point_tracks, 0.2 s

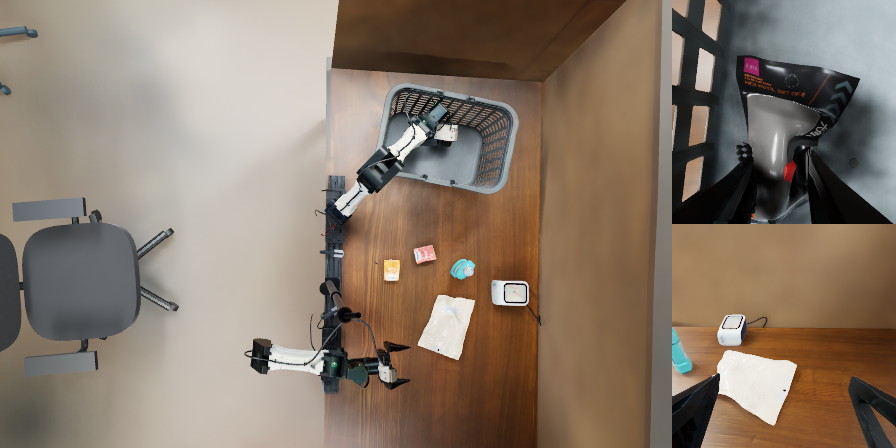R 235 472 1825, 100 -4 9, 4 100 1, 104. L 358 -329 1980, 39 -3 92, -8 99 6, 39. Camera 2009, 3 -2 -100
0: (370.5, 366.1, 1.814)
1: (405.0, 345.6, 1.824)
2: (406.4, 382.2, 1.826)
10: (426.0, 129.7, 1.869)
11: (433.0, 142.2, 1.982)
12: (434.5, 125.9, 1.978)

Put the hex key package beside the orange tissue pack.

0: (370.5, 366.1, 1.814)
1: (405.0, 345.6, 1.824)
2: (406.4, 382.2, 1.825)
10: (427.8, 128.2, 1.844)
11: (435.3, 135.5, 1.955)
12: (435.7, 130.0, 1.954)
